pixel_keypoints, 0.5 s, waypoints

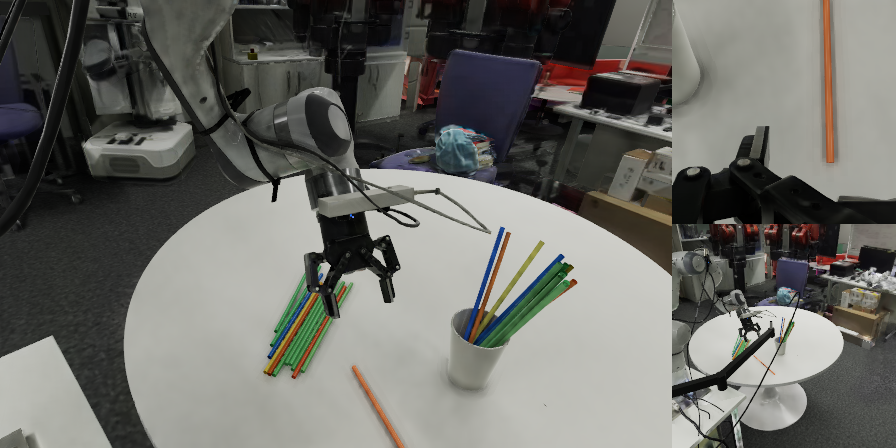R 42 133 622, 22 97 -6, -91 19 -37, 88. Camera 547, 3 -87 -50

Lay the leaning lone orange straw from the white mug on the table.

R508514493556614495491643490
